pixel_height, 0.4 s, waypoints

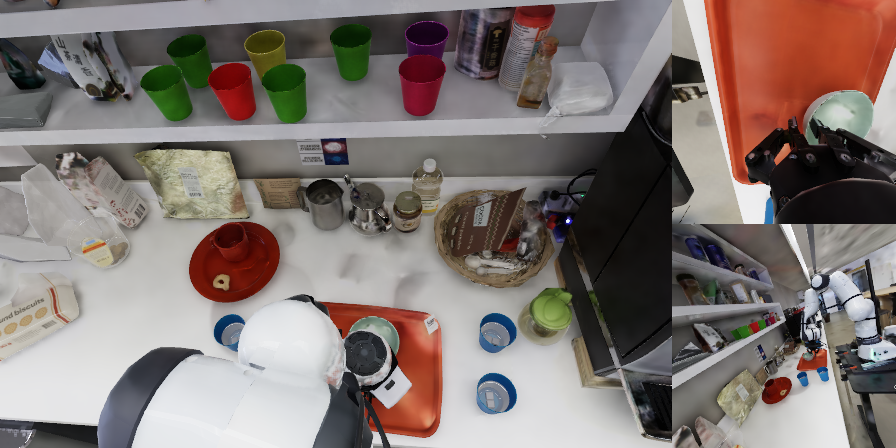R -22 988 280, 1 98 21, 7 -21 98, 30. Camera 1029, -9 82 57, 99 11 0

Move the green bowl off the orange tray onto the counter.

R372367042500500500470
